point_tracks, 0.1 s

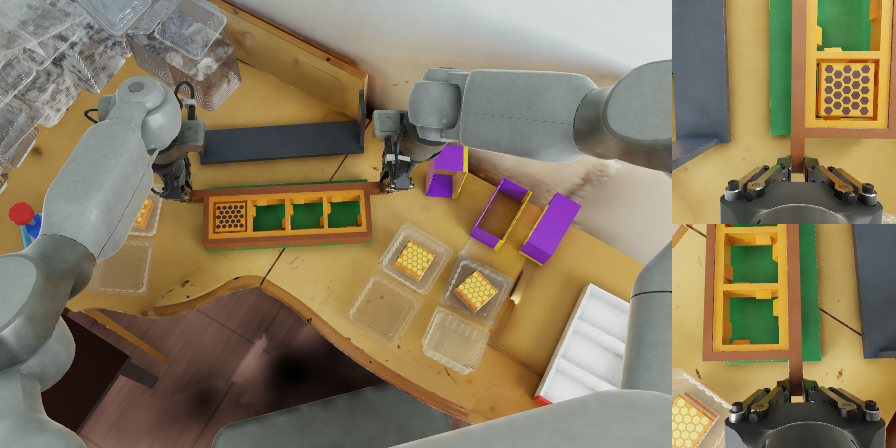R 84 -65 1141, -20 34 92, -5 -94 34, 14. L -264 -48 1135, 3 35 94, 5 94 -35, 14. Camera 1083, 0 -37 -93
0: (402.5, 159.7, 1.031)
1: (383.3, 197.1, 1.135)
2: (381.8, 179.8, 1.147)
10: (171.4, 168.9, 1.022)
11: (189.6, 206.2, 1.129)
12: (190.1, 188.7, 1.141)

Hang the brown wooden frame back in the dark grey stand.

0: (404.1, 159.4, 1.012)
1: (383.1, 186.6, 1.124)
2: (382.3, 175.9, 1.129)
10: (170.0, 169.1, 1.003)
11: (189.2, 195.7, 1.118)
12: (189.3, 185.0, 1.122)
